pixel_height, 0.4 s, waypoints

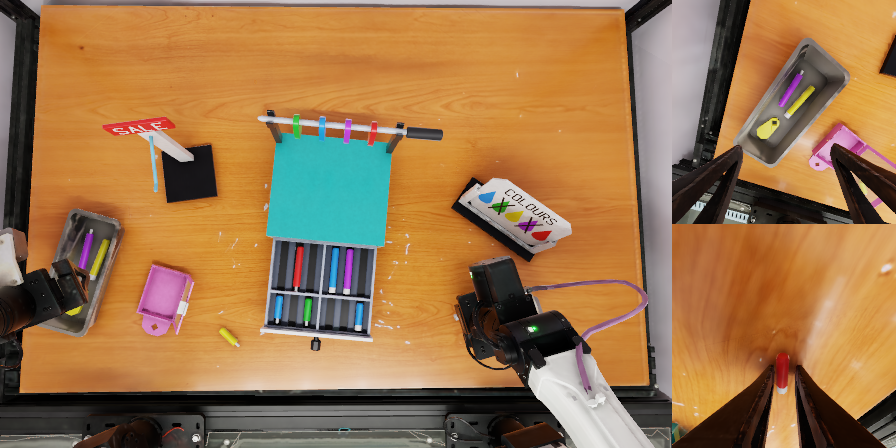R 245 742 -101, -1 100 -1, 28 -1 -96, 19. L -414 641 -46, -8 98 18, 93 0 38, 88. Camera 755, 2 100 8, 100 -2 0

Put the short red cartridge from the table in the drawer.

R468315013501500500487 L053289115500500500501
